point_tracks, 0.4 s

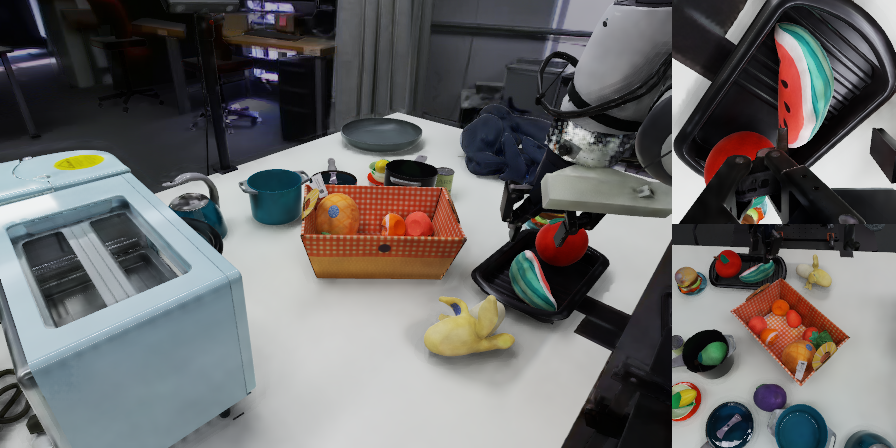R 307 21 644, 0 69 72, -99 -10 10, 64. Camera 454, 0 -86 -52
0: (566.5, 177.3, 0.557)
1: (564.1, 240.4, 0.640)
2: (507.3, 234.7, 0.648)

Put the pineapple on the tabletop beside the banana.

0: (580.6, 112.5, 0.526)
1: (564.7, 192.7, 0.614)
2: (495.2, 177.2, 0.603)
